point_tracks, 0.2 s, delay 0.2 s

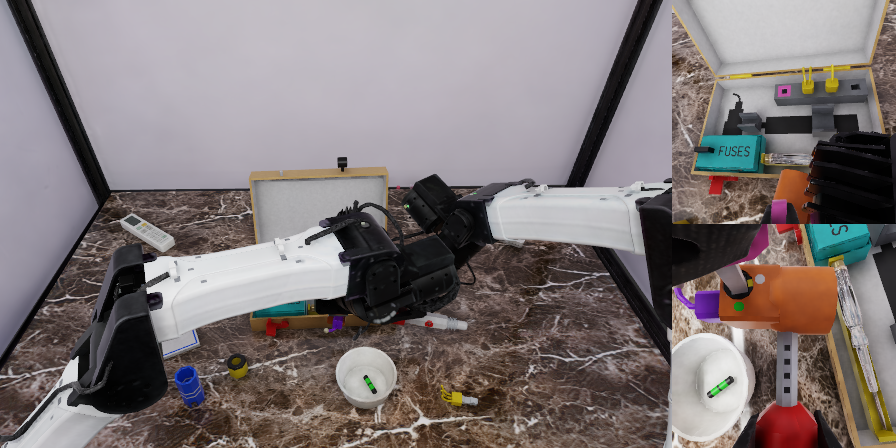R 79 141 729, -57 68 46, 15 -46 87, 30. L 6 93 692, -21 5 98, 98 3 21, 7. Camera 663, -1 -76 -65
0: (435.7, 264.0, 0.674)
1: (384.4, 321.6, 0.707)
2: (386.2, 302.1, 0.751)
10: (360.1, 292.0, 0.575)
11: (348.3, 284.8, 0.695)
12: (330.9, 284.7, 0.689)

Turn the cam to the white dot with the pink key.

0: (435.8, 263.3, 0.674)
1: (384.0, 317.9, 0.712)
2: (385.4, 303.4, 0.745)
10: (359.5, 291.9, 0.571)
11: (344.2, 283.0, 0.690)
12: (330.7, 283.5, 0.685)
